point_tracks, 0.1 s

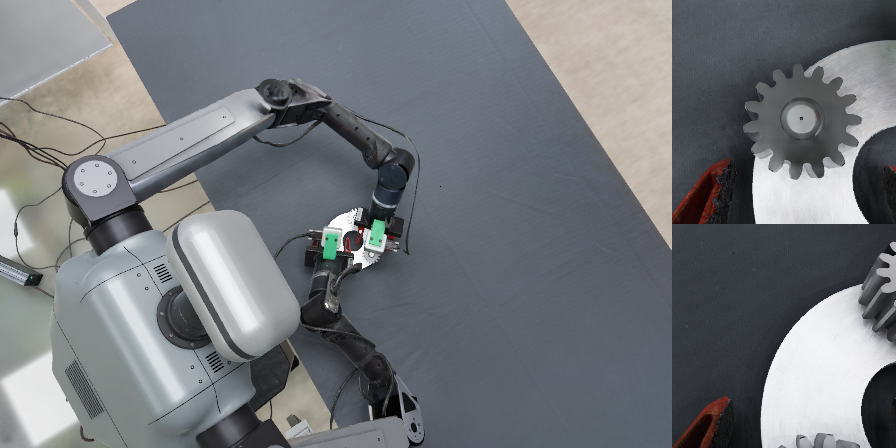R -8 38 1207, 11 -62 78, 99 15 -2, 57. L 85 45 1208, -17 68 72, -97 -26 2, 56. Camera 1231, 0 -11 -99
0: (326.4, 276.4, 1.114)
1: (316.1, 238.0, 1.208)
2: (349.0, 242.8, 1.207)
10: (384.5, 207.0, 1.122)
11: (356.8, 238.9, 1.209)
12: (388.2, 247.3, 1.208)

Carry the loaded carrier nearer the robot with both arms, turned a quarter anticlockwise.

0: (326.4, 276.3, 1.116)
1: (316.1, 238.0, 1.210)
2: (349.1, 242.7, 1.208)
10: (384.4, 207.6, 1.123)
11: (356.8, 239.4, 1.210)
12: (388.4, 247.8, 1.208)
